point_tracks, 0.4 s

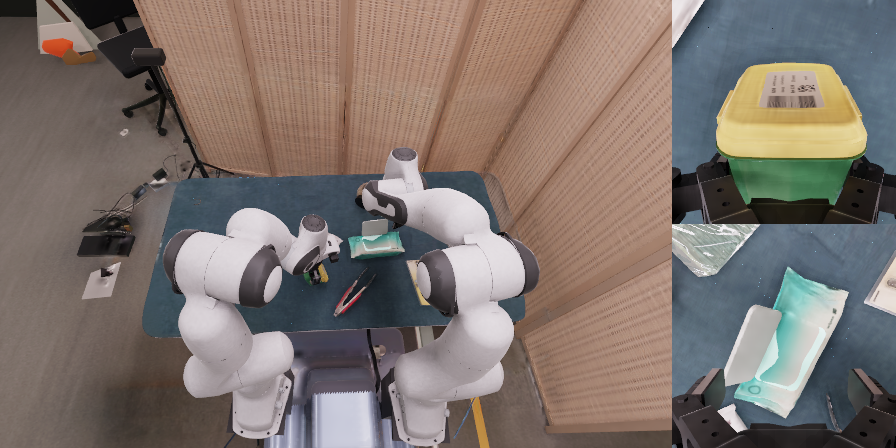R 185 -24 1256, -2 53 85, 53 72 -44, 85. L -91 179 1273, -9 56 83, 32 80 -50, 62. Camera 1242, 2 -53 -85
0: (392.7, 197.6, 1.154)
1: (378.9, 207.2, 1.279)
2: (396.2, 228.0, 1.233)
10: (311.9, 257.4, 1.174)
11: (314.3, 283.0, 1.253)
12: (307.8, 263.4, 1.294)

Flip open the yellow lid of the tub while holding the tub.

0: (392.6, 197.7, 1.154)
1: (378.9, 207.2, 1.279)
2: (396.2, 228.1, 1.233)
10: (298.7, 260.8, 1.164)
11: (307.1, 278.8, 1.258)
12: (304.1, 268.7, 1.279)
